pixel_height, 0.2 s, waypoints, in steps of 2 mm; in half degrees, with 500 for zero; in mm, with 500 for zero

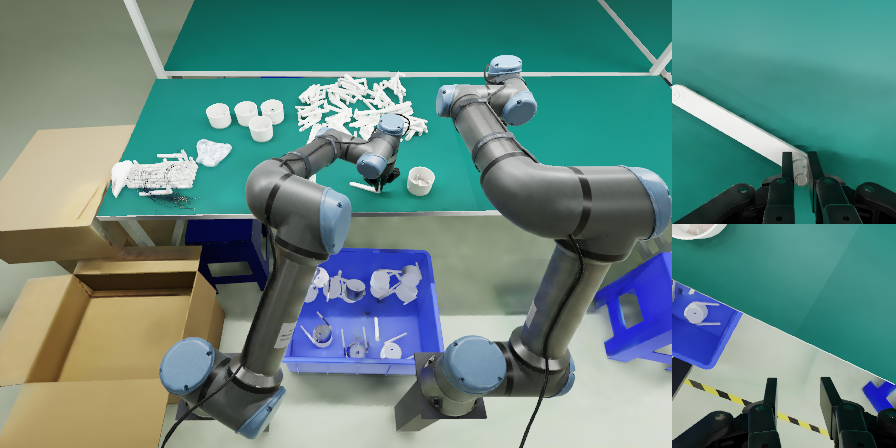R 472 825 809, 14 98 -12, 86 -6 50, 31. L 160 1005 859, -1 100 9, 98 -1 18, 11. Camera 1726, 1 82 57, 100 -1 0

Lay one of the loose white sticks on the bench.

R485162450499500499499 L379187359499500500519
